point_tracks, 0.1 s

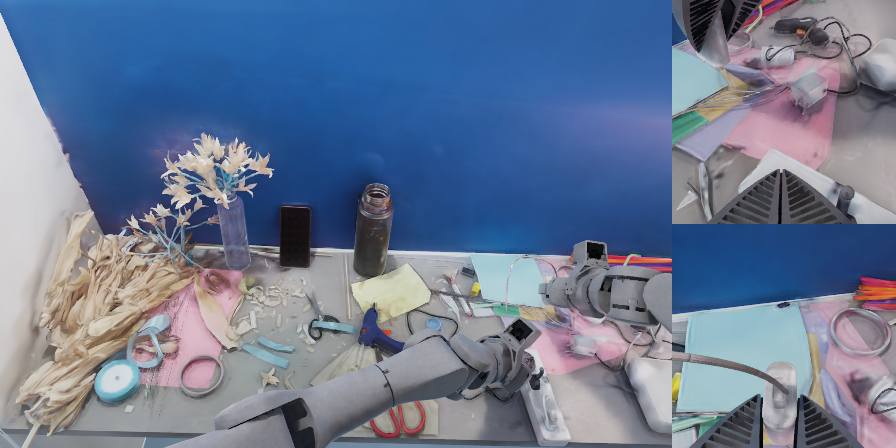R 481 151 1015, 9 14 99, 98 15 -11, 25. L 403 285 952, 63 20 75, 55 57 -61, 0. Camera 876, 3 -75 -66
0: (573.0, 291.8, 0.897)
1: (539.6, 289.4, 1.017)
2: (560.4, 292.9, 1.013)
10: (507.4, 360.8, 0.862)
11: (531.2, 362.6, 0.946)
12: (523.5, 355.5, 0.958)

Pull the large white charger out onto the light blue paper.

0: (564.8, 280.7, 0.922)
1: (539.7, 280.7, 1.042)
2: (548.7, 282.2, 1.039)
10: (507.5, 361.0, 0.862)
11: (531.2, 362.7, 0.946)
12: (523.5, 355.5, 0.958)
